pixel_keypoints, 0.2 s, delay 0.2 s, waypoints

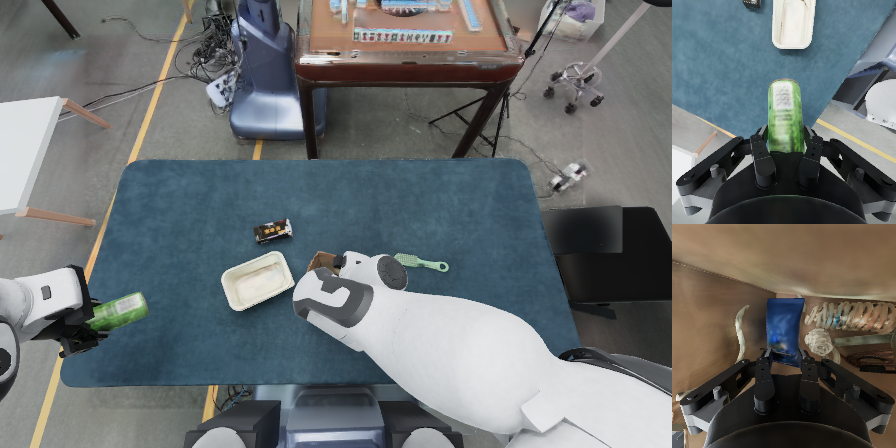R -25 213 823, -39 38 84, 91 27 31, 38. L -476 190 593, -3 36 93, 47 83 -30, 55. Camera 890, 1 -40 -92

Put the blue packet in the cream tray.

R509600469 L210636500264655510260631490
